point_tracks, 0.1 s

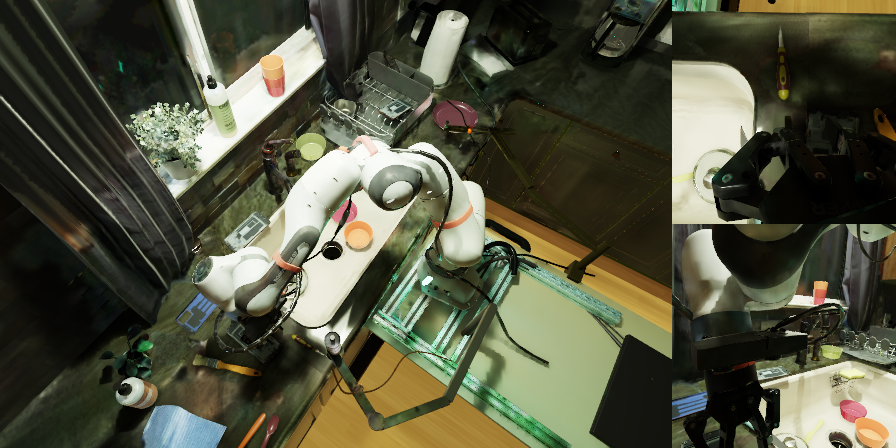R -182 325 1130, 39 63 67, -54 75 -39, 45. Camera 1182, 0 -52 -85
0: (252.6, 315.0, 1.049)
1: (280.9, 324.8, 1.142)
2: (267.6, 343.8, 1.117)

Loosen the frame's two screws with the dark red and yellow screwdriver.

0: (255.2, 313.3, 1.063)
1: (288.3, 326.3, 1.138)
2: (275.1, 345.7, 1.110)
